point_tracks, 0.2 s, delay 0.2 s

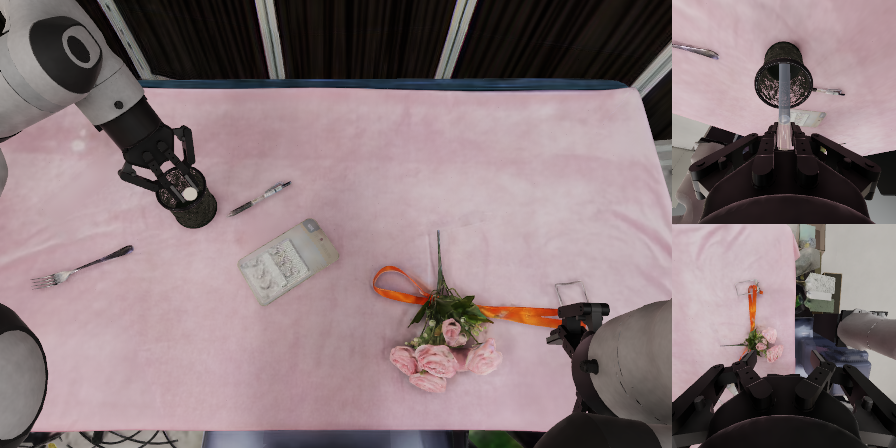R 246 174 509, 3 38 92, -4 92 -38, 85. L -252 -61 775, 40 69 60, 74 -63 23, 19. Camera 846, -2 -37 -93
0: (621.2, 374.7, 0.399)
1: (556.4, 335.1, 0.529)
2: (569.9, 437.3, 0.489)
10: (135.2, 127.5, 0.704)
11: (192.5, 179.9, 0.780)
12: (173.4, 194.2, 0.771)

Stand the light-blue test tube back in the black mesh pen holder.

10: (135.6, 127.0, 0.701)
11: (188.2, 183.2, 0.775)
12: (178.2, 190.6, 0.770)
